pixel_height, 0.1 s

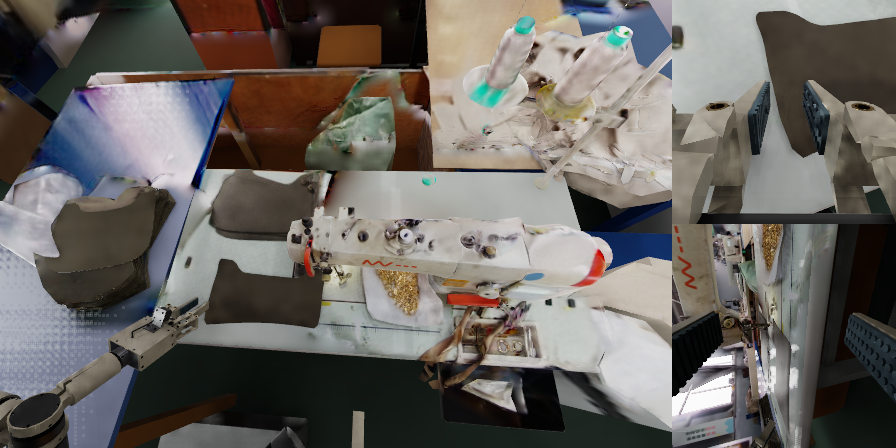R -5 678 -110, 6 31 95, -3 95 -31, 76. L -387 701 109, 28 74 61, 93 -7 -35, 24. Camera 747, -7 91 41, 100 7 0

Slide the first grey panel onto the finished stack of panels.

L200306041500499500500
